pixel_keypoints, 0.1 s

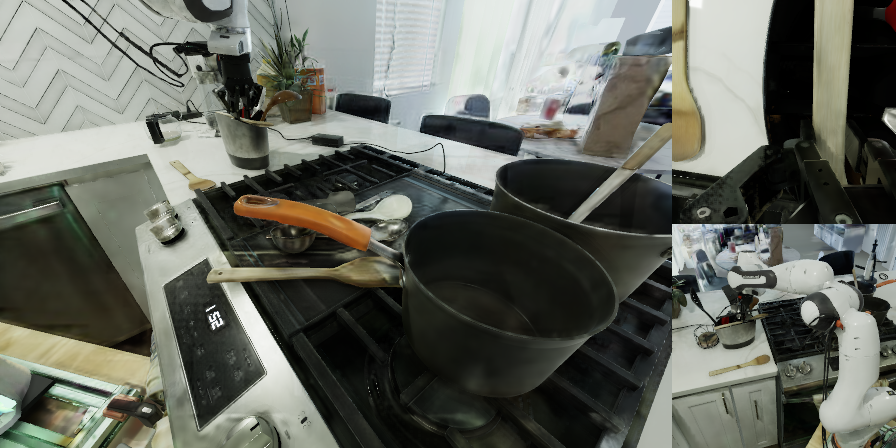R -265 -296 767, -10 75 65, 69 -42 59, 27. Camera 311, -3 -83 -55

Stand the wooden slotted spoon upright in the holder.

R401273497404345508411344487
